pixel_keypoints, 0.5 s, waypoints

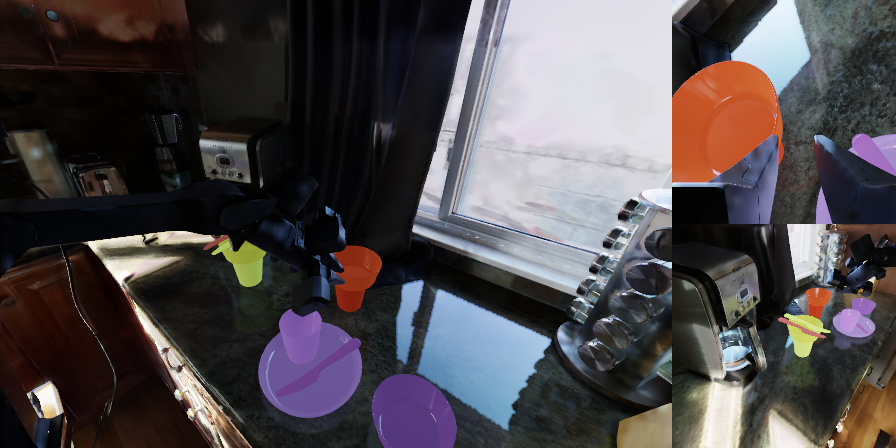R 5 94 503, 66 50 56, 4 72 -69, 20. Camera 478, 2 -88 -47

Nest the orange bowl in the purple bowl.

R463524525508557520511579526
